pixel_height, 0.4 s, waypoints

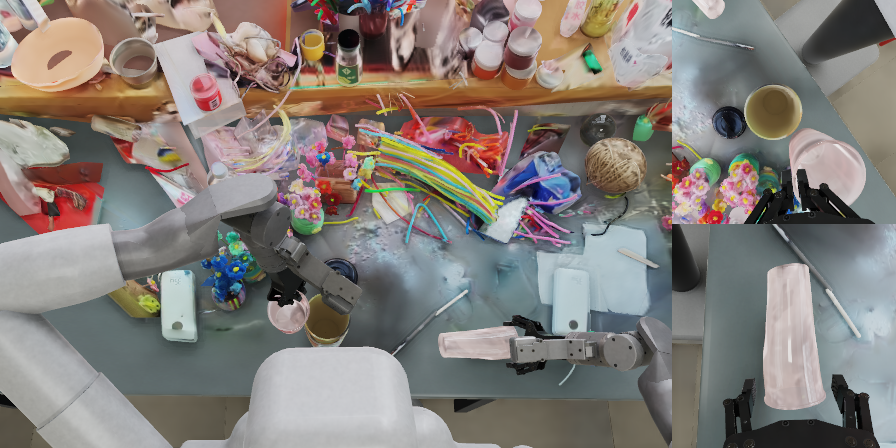R 340 1229 225, -55 81 19, -5 -26 96, 72. L -61 981 260, 17 97 -15, -52 -4 -85, 5. Camera 1315, 0 93 36, 100 0 0

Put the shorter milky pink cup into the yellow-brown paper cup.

R511344086500500500501 L332282331491468504497
